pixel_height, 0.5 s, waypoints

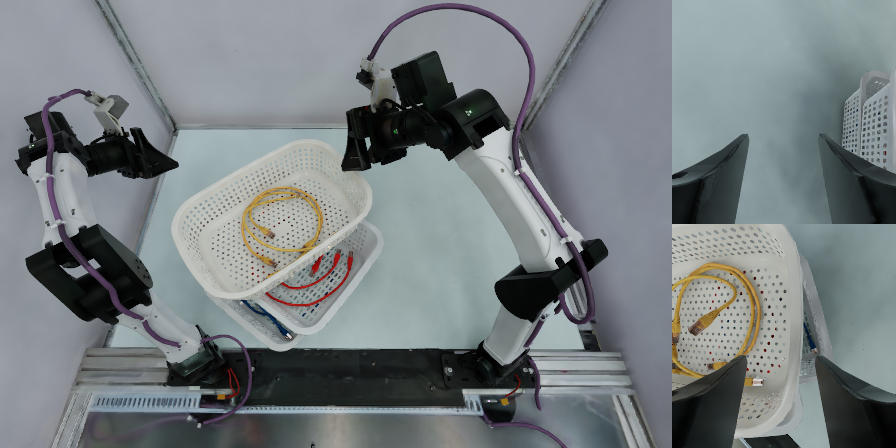R 32 516 449, -64 64 43, 74 34 59, 57. L -398 602 527, 55 45 70, 83 -34 -44, 58. Camera 854, -2 86 51, 100 2 0

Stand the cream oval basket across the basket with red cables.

R361154345493498498501 L163160252500500500501
